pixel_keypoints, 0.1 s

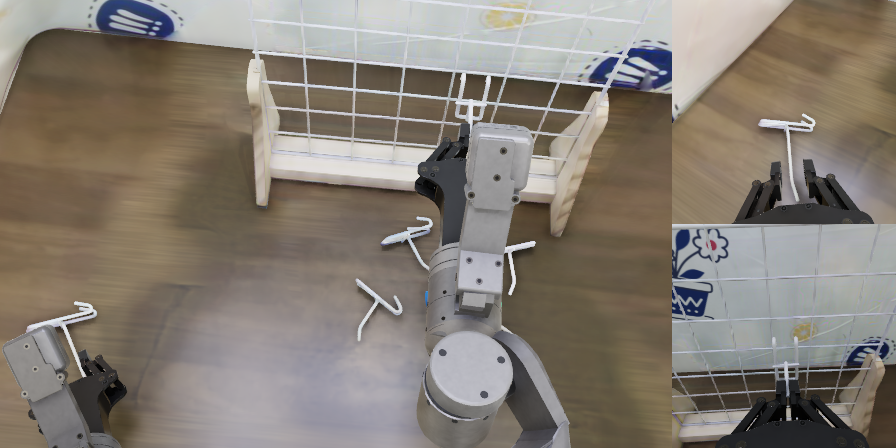R 121 -81 753, 12 -79 60, 99 10 -6, 3. L -271 147 858, -37 -43 82, 90 -40 19, 22. Camera 905, 0 -43 -90

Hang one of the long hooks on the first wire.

R589535531585379529605383529 L252826500256701499221724500
